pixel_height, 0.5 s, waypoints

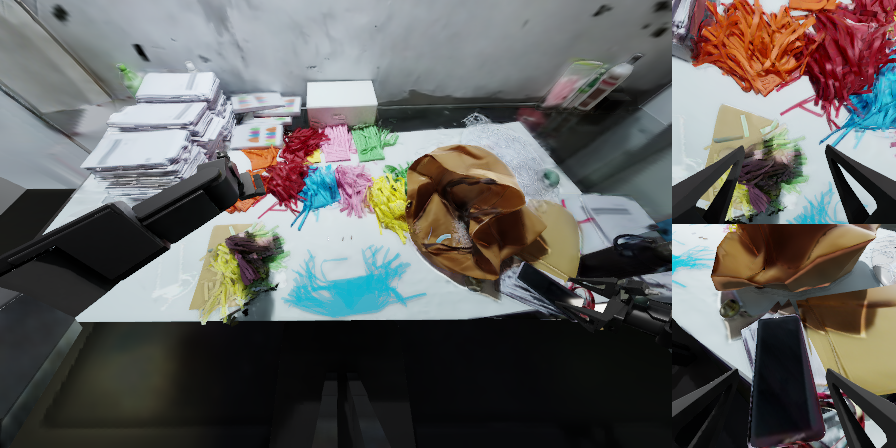R 659 558 90, -48 64 60, 77 -1 64, 99. L -289 477 363, -13 94 31, 92 0 38, 98. Base. Camera 641, 0 87 49, 100 0 0

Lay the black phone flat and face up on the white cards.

R597295148500497501501 L244198164500500500502 B500500500
